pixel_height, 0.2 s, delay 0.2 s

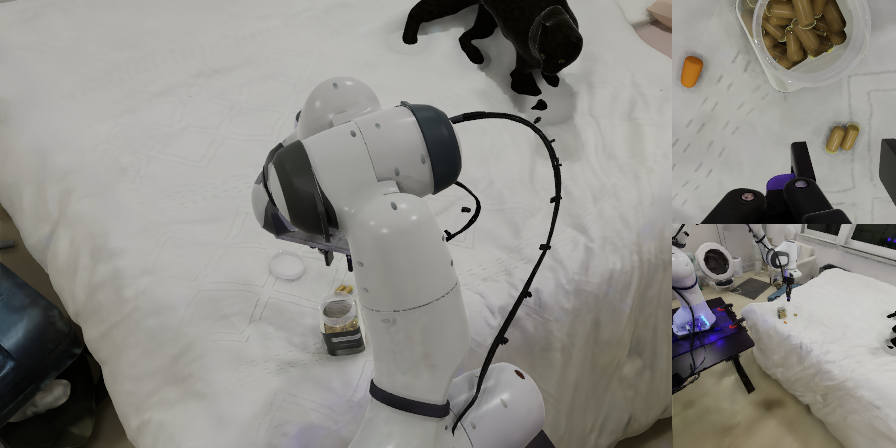R 9 1290 1308, 11 99 8, -92 7 38, 37. Camera 1454, 0 68 74, 100 0 0

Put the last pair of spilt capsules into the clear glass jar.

R347258110494517507499
